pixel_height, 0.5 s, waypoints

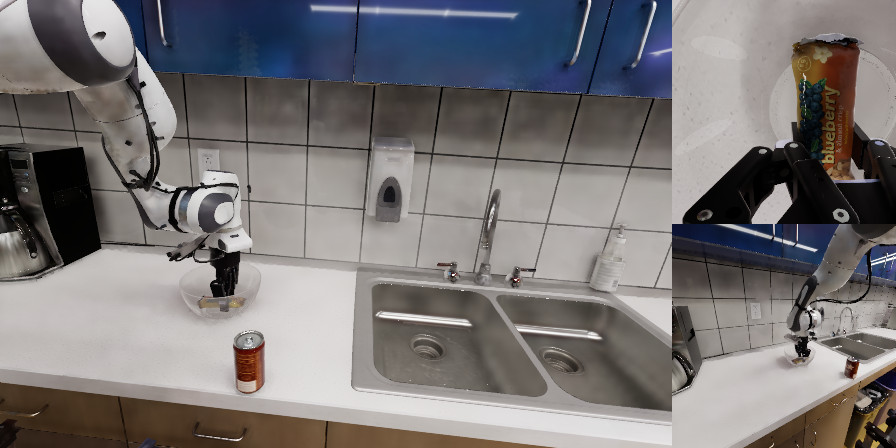R -259 479 753, 1 100 -4, 4 4 100, 38. Camera 500, 2 31 95, 100 -6 0

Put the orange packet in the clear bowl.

R228300026504501501525
